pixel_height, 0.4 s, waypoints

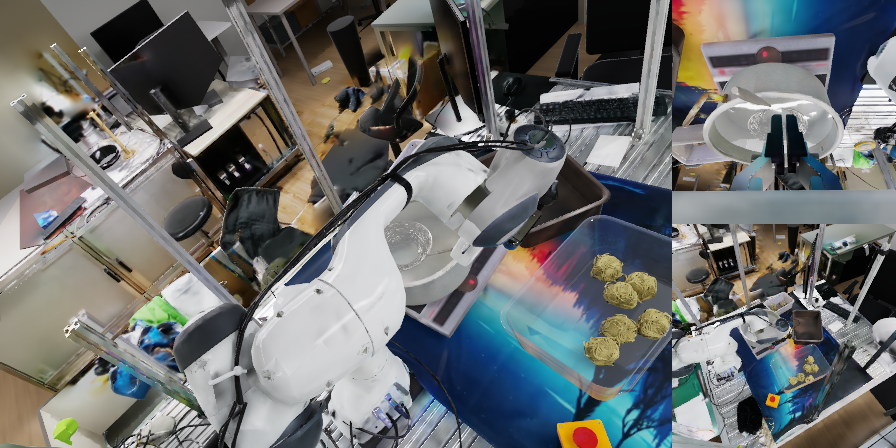R 29 687 560, -32 90 30, -72 -2 -69, 0. Camera 1006, -27 66 70, 93 38 0

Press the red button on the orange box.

R525319262476522481500
